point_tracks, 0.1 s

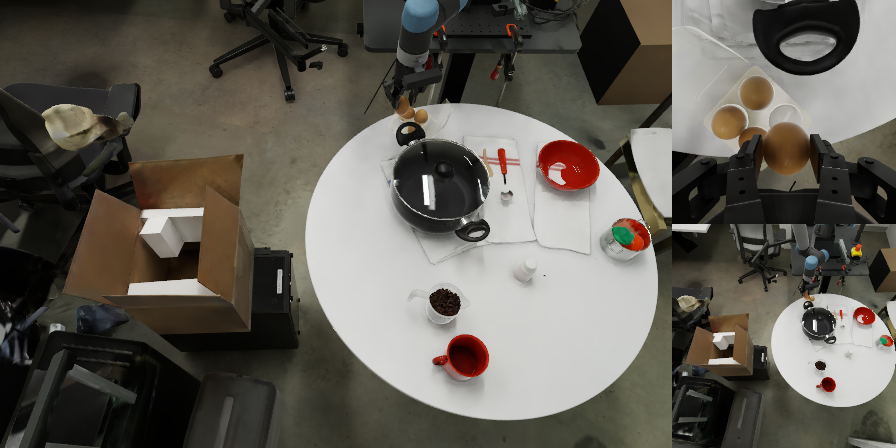R 184 -334 1285, -1 47 88, -95 29 -16, 37. Camera 1106, 0 -47 -88
0: (410.0, 67.7, 1.179)
1: (413.3, 98.8, 1.290)
2: (393.9, 103.9, 1.281)

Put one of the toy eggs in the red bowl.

0: (410.2, 67.3, 1.178)
1: (407.3, 100.0, 1.285)
2: (400.5, 101.8, 1.282)
